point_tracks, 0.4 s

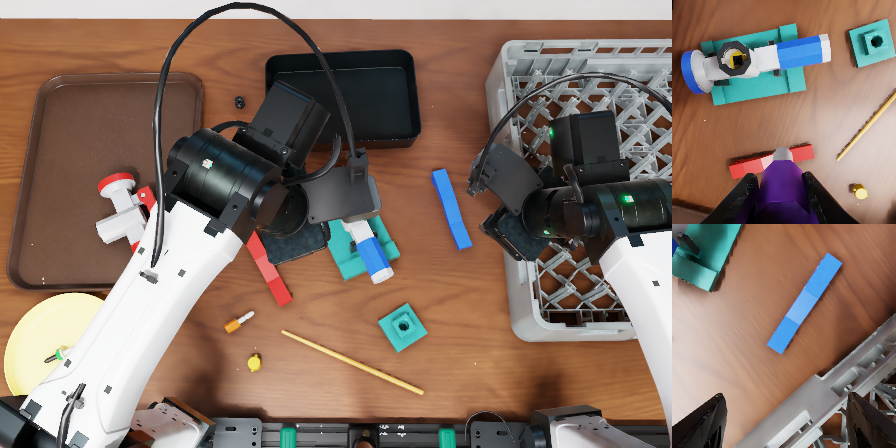R 220 -13 751, -25 0 97, 65 -74 17, 56. L -29 1 679, 28 17 94, 26 93 -25, 20. Camera 898, 0 -34 -94
0: (557.1, 213.0, 0.635)
1: (483.5, 235.7, 0.745)
2: (517.7, 193.9, 0.757)
10: (273.8, 204.6, 0.566)
11: (316.3, 240.5, 0.674)
12: (308.0, 209.9, 0.684)

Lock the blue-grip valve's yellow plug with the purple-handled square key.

0: (539.1, 178.8, 0.634)
1: (467.6, 215.7, 0.739)
2: (492.1, 167.8, 0.756)
10: (256.4, 260.8, 0.541)
11: (302.0, 279.5, 0.652)
12: (296.4, 256.0, 0.658)
